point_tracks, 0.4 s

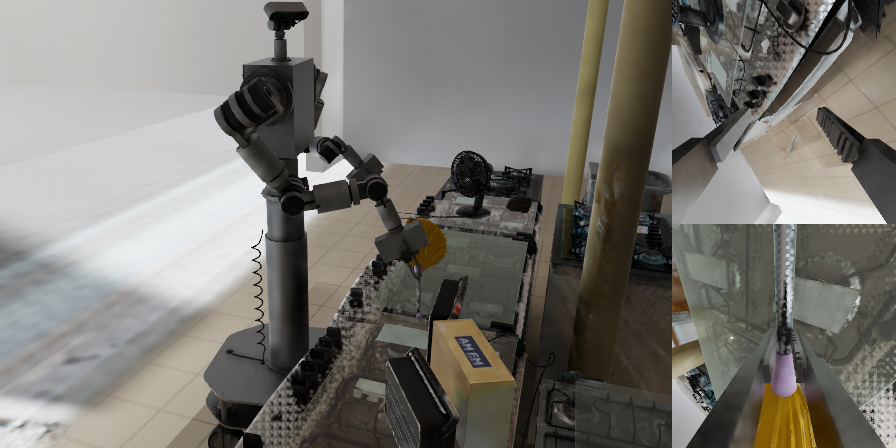R 248 150 1814, 44 86 26, -89 38 27, 12. L 191 -148 2538, 62 63 47, -71 71 -2, 57. Base. Head -39 45. Camera 870, 0 -94 -34
0: (400.9, 239.7, 1.783)
1: (422.1, 271.2, 1.810)
2: (412.4, 274.9, 1.819)
10: (363.9, 170.5, 2.481)
11: (374.2, 195.9, 2.537)
12: (387.0, 183.1, 2.539)
base: (0.000, 0.000, 0.000)
head: (-0.678, 0.781)

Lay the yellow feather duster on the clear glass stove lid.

0: (414.2, 230.5, 1.863)
1: (432.1, 260.6, 1.898)
2: (426.3, 263.1, 1.902)
10: (363.9, 170.5, 2.481)
11: (374.2, 195.8, 2.537)
12: (386.9, 183.2, 2.539)
